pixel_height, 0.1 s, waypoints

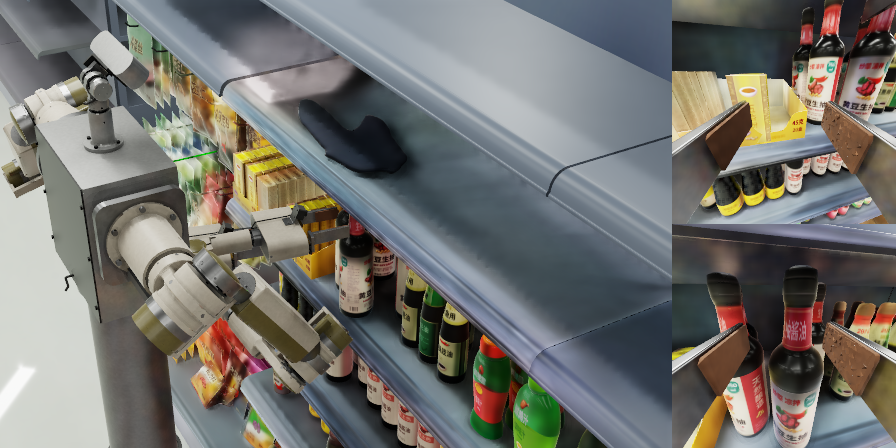R 3 1121 1819, 95 -2 31, 31 0 -95, 68. L -164 1246 1946, 97 0 26, 26 0 -97, 66. Camera 1343, 0 53 85, 100 0 0

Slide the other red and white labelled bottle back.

R332220223500498501499 L263241097500500500501
